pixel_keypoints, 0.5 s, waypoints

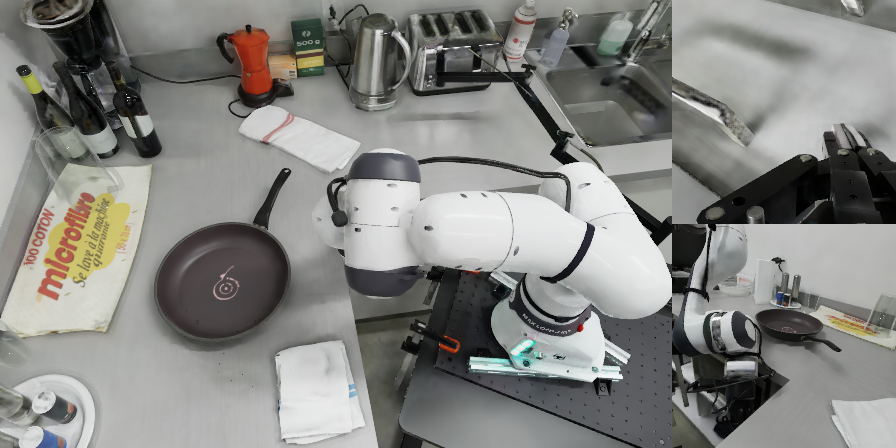R 174 0 1335, 43 -14 89, -84 30 45, 0. Camera 976, 0 -59 -81

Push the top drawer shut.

R542504520560491517551495519
